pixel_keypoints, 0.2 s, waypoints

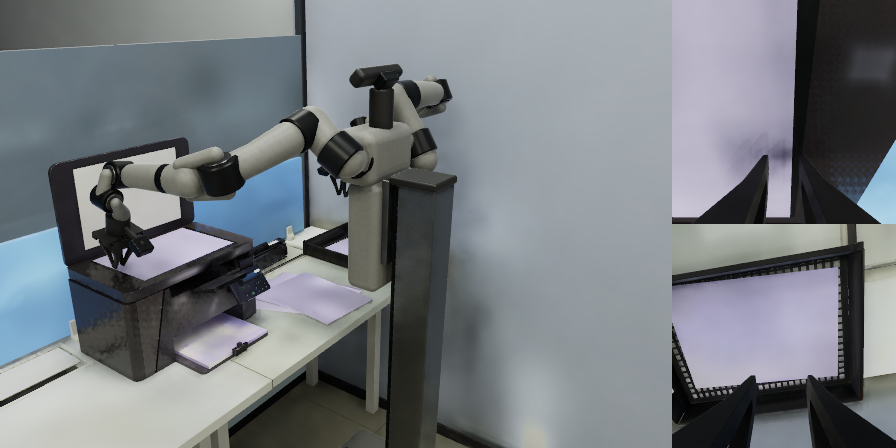R 23 -109 2022, -7 95 29, -68 -26 69, 31. L -537 95 1421, -17 87 46, -58 29 -76, 19. Base. Camera 836, 0 -94 -34

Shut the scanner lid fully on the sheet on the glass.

R509404500513457498501451502 L283484496275552493292543497 B500500500
